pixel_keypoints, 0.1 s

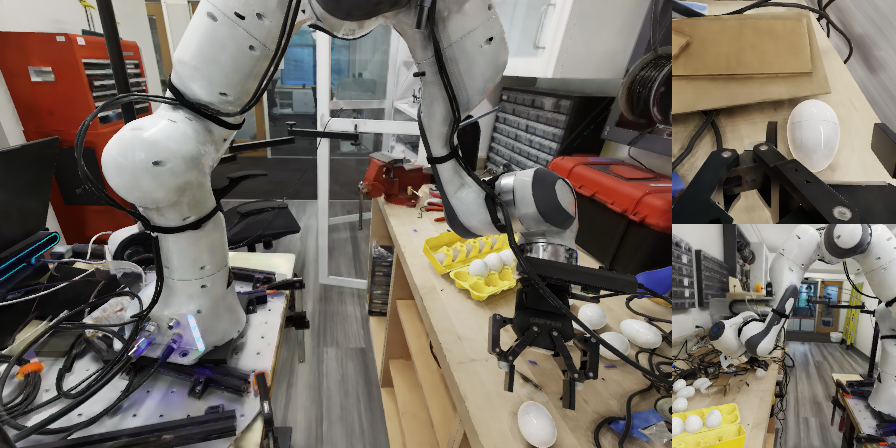R 284 243 457, -27 89 -36, -94 -18 28, 71. Camera 467, 2 -90 -44

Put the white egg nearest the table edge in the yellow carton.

R703646506737789507665758510
